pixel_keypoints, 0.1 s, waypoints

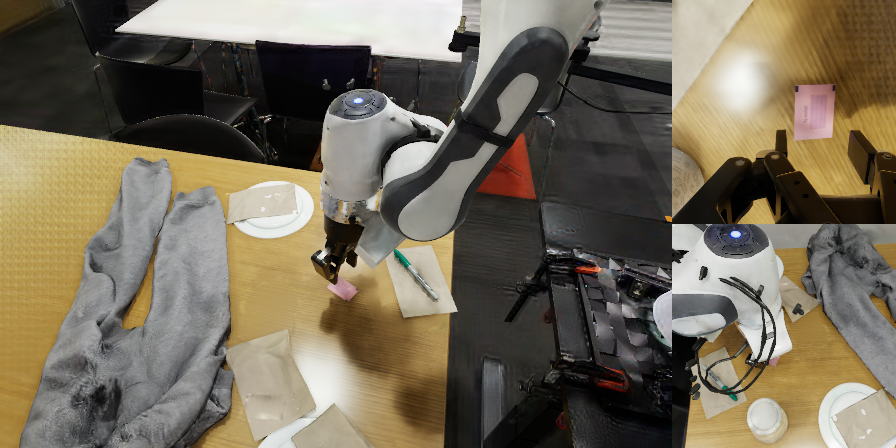R 11 85 738, -4 68 73, -67 53 -53, 50. Camera 646, -1 -69 -73

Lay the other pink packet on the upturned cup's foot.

R512510505522558504498592505
